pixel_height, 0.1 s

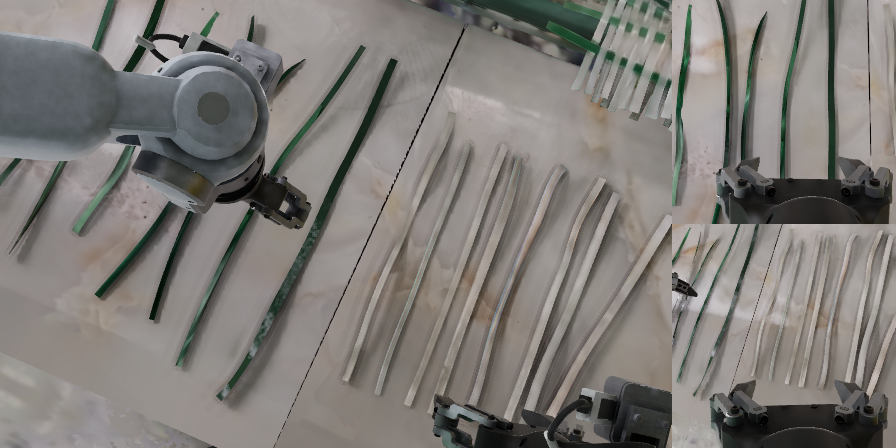R 134 799 64, -21 90 39, 95 28 -13, 89. L -88 856 279, 4 99 10, 91 0 -41, 89. Camera 956, 0 96 29, 100 0 0

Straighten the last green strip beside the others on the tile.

R481407157500500500501 L226203115506501497501
